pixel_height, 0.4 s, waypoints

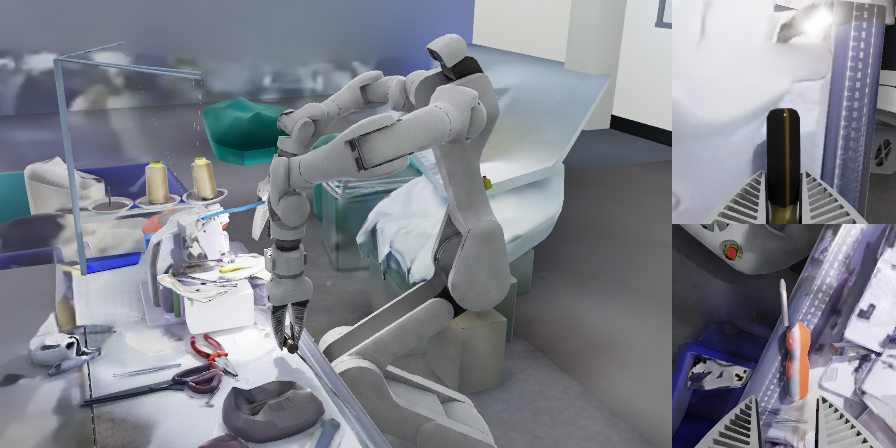R -210 752 1979, -31 95 4, -66 -18 -73, 46. L -110 819 1465, -3 100 4, 89 0 45, 26. Base. Camera 871, 0 34 94, 100 0 0

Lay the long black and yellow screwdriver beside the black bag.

R263233119500500500501 L289353022500500500474 B500500500
